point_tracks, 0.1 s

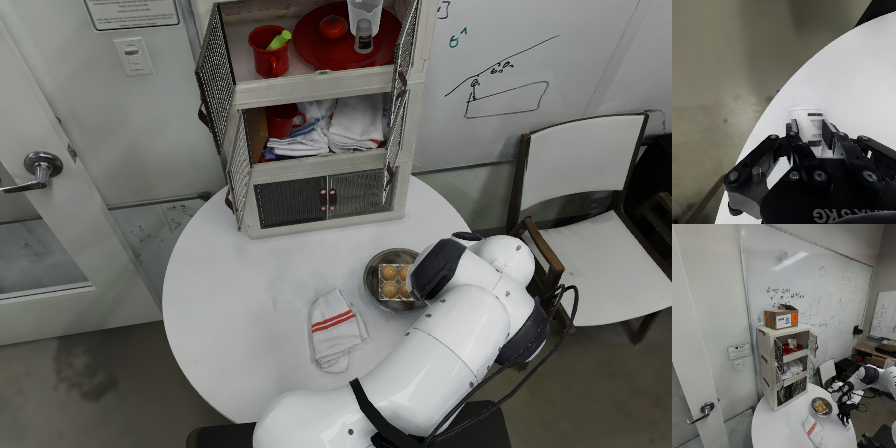R 275 332 1415, -5 89 44, -99 -8 6, 35. Camera 1389, 0 -56 -83
0: (450.9, 315.7, 1.361)
1: (455.1, 355.5, 1.413)
2: (433.5, 353.4, 1.416)

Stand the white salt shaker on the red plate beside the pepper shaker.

0: (452.2, 305.2, 1.315)
1: (448.6, 344.2, 1.374)
2: (440.5, 343.3, 1.375)
